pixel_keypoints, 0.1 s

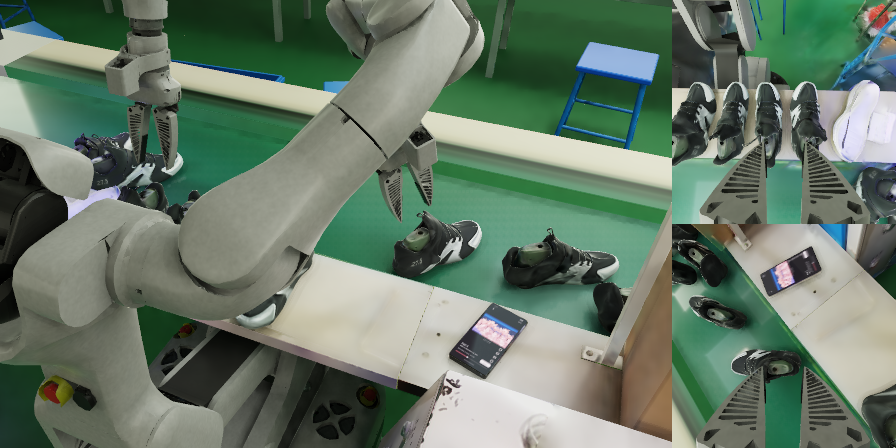R 144 -33 1098, 24 72 65, -85 48 -21, 57. L -357 -129 1142, -8 88 47, -93 -24 29, 57. Camera 833, 0 -77 -64

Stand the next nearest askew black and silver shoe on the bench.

R620411490640461502619504484 L316313500303396501338408499
